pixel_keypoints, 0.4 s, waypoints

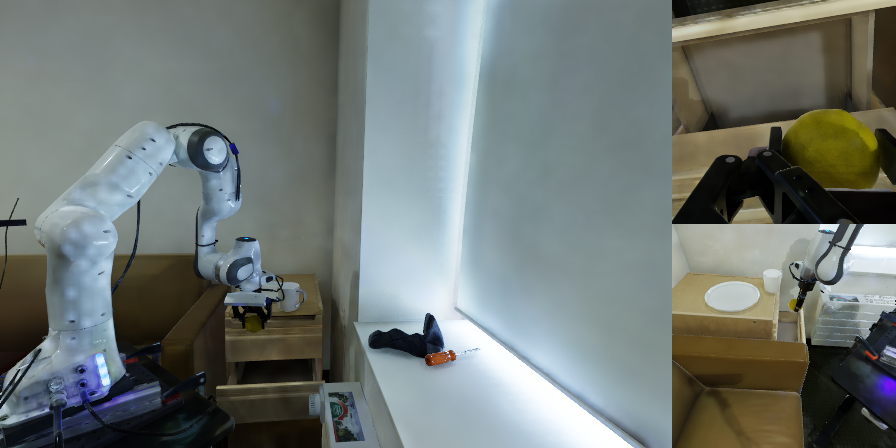R -300 376 1218, 0 95 31, -100 -2 6, 64. Camera 852, 0 -99 -12

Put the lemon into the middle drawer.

R421678522429718522418718519
